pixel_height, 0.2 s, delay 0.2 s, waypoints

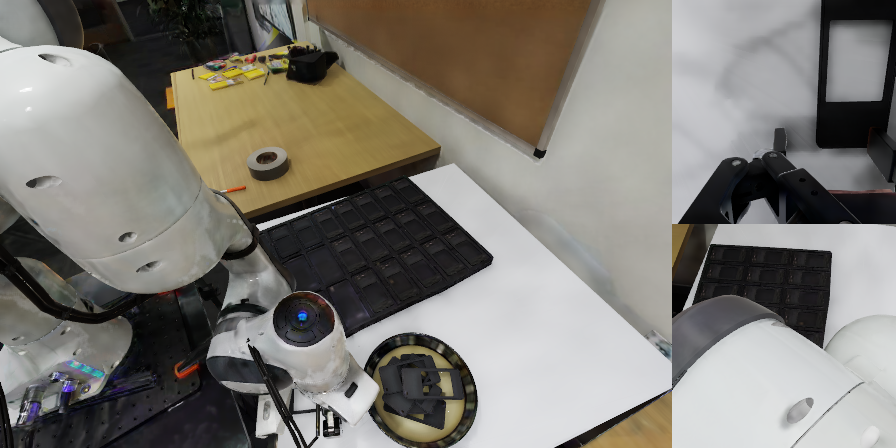R -69 683 187, 1 100 0, -7 0 100, 63. Camera 696, -7 71 70, 100 10 0

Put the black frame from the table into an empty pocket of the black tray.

R324398021500500500501
